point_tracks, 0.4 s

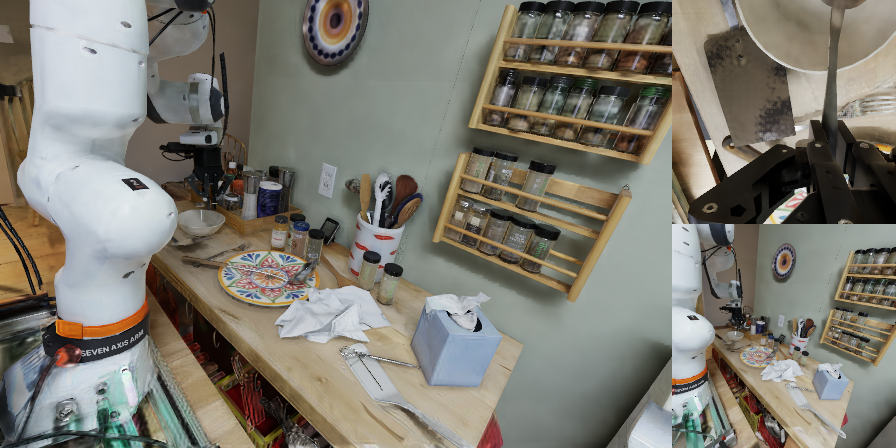R -363 -54 952, -3 97 23, 77 -13 62, 12. Camera 507, 18 -91 -38
0: (208.1, 163.3, 0.924)
1: (205.1, 205.9, 0.942)
2: (216.3, 204.8, 0.962)

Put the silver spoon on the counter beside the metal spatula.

0: (209.3, 161.5, 0.923)
1: (207.8, 204.1, 0.941)
2: (214.8, 203.6, 0.954)
